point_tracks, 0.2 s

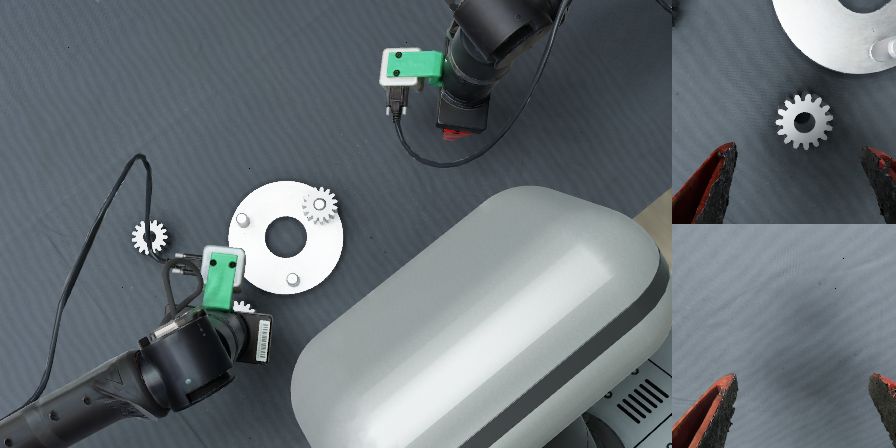R 135 -137 977, -7 17 98, 12 -98 17, 68. L -120 113 962, 1 -4 100, 99 11 -1, 69. Camera 1037, 0 -17 -98
0: (481.0, 65.2, 0.859)
1: (452.6, 140.0, 0.969)
2: (460.4, 65.0, 0.985)
10: (210.7, 345.3, 0.842)
11: (267.7, 330.4, 0.961)
12: (187.8, 321.8, 0.962)

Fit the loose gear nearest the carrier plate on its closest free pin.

0: (481.0, 65.2, 0.859)
1: (452.5, 140.1, 0.969)
2: (460.5, 64.8, 0.985)
10: (218.4, 340.9, 0.860)
11: (273.8, 327.0, 0.980)
12: (195.6, 318.6, 0.981)
